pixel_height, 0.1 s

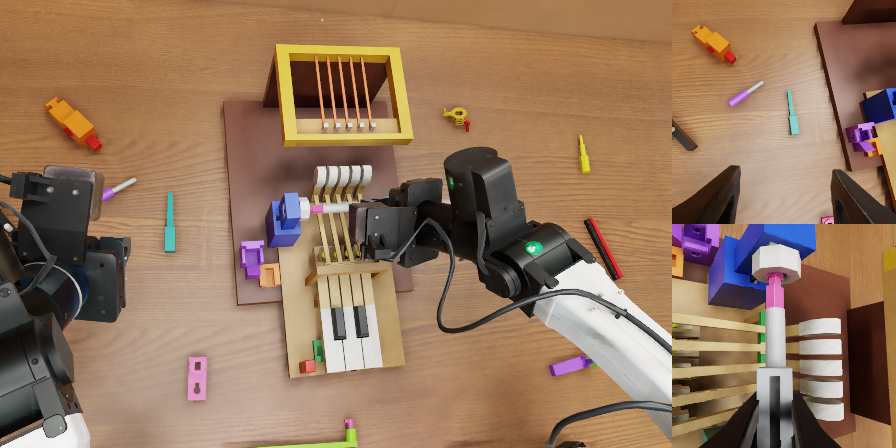R 211 708 236, -54 75 38, -10 -50 86, 17. L -102 608 147, 17 78 60, 99 -15 -8, 49. Camera 860, 22 93 28, 97 -23 0

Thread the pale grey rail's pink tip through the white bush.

R366210151500500500483 L096244252500500500501
